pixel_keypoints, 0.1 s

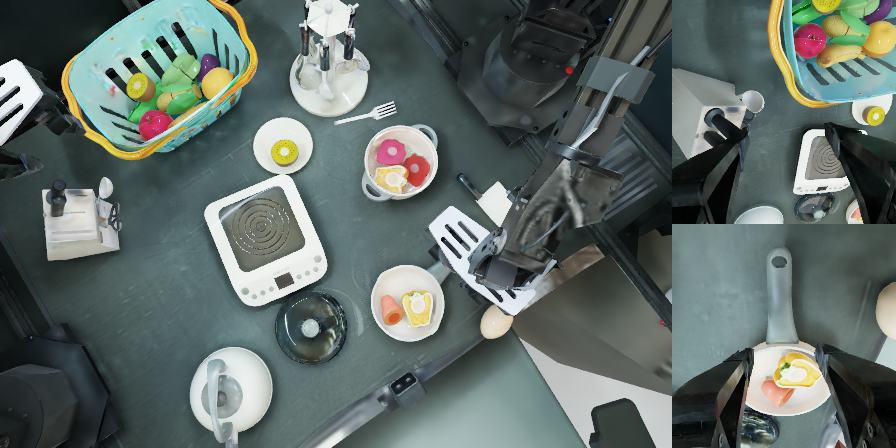R 172 66 640, -2 18 98, 67 74 -12, 46. L -338 -94 517, 7 -5 100, 81 -58 -9, 60. Camera 716, 1 -17 -99

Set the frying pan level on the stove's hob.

R641552511600539508628584510 L135360500247352499195414500
